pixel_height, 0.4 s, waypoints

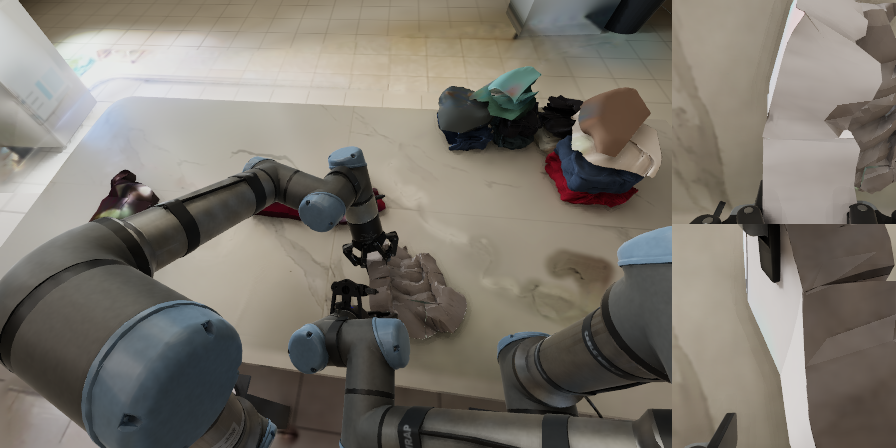R 66 788 246, 44 78 45, 90 -36 -26, 87. L 75 739 342, 24 89 -38, 97 -19 16, 44. Camera 875, -3 84 54, 100 4 0

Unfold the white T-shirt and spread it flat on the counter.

R375312087500500500501 L377268136500500500462
